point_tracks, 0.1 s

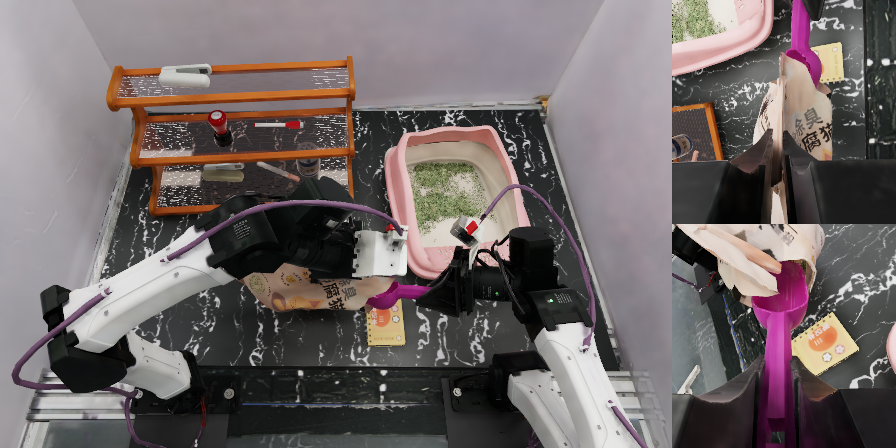R 159 126 813, -91 -4 41, 39 -43 82, 20. L 27 62 720, 66 22 72, -8 97 -22, 6. Camera 934, -1 -51 -86
0: (495.4, 301.4, 0.763)
1: (422.1, 300.7, 0.796)
2: (427.2, 288.2, 0.829)
10: (298.3, 249.4, 0.634)
11: (352.3, 271.1, 0.717)
12: (353.5, 254.7, 0.723)

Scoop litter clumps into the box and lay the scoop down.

0: (495.4, 303.1, 0.762)
1: (423.3, 299.3, 0.803)
2: (425.8, 293.0, 0.819)
10: (298.2, 249.4, 0.634)
11: (352.4, 269.2, 0.718)
12: (353.2, 256.7, 0.722)
